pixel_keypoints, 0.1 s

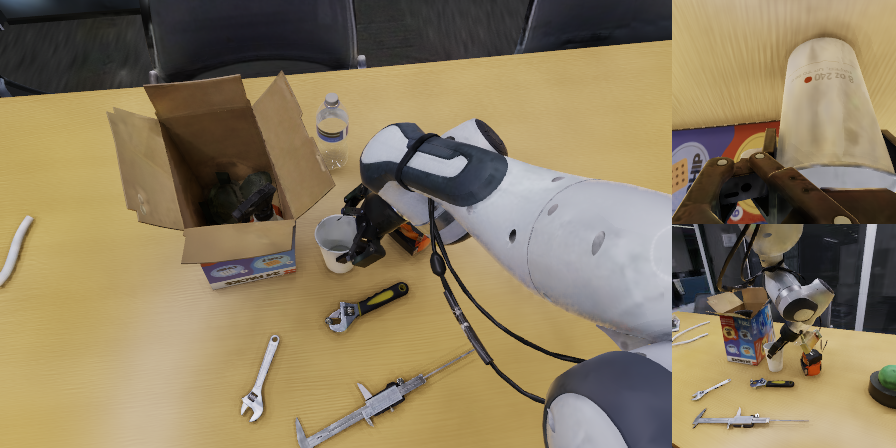R 6 33 872, -60 44 67, 9 87 -49, 75. Camera 866, 0 -46 -89

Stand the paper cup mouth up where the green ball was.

R544481511499486511503558511
